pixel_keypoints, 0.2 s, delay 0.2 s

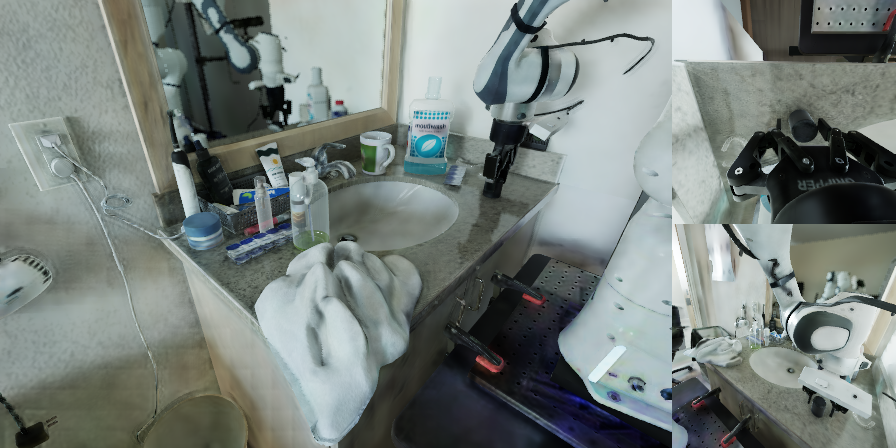R 409 -100 869, 2 86 50, -70 37 -61, 66. Camera 380, -1 -87 -50

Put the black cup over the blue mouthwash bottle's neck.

R668372499660438484653446514
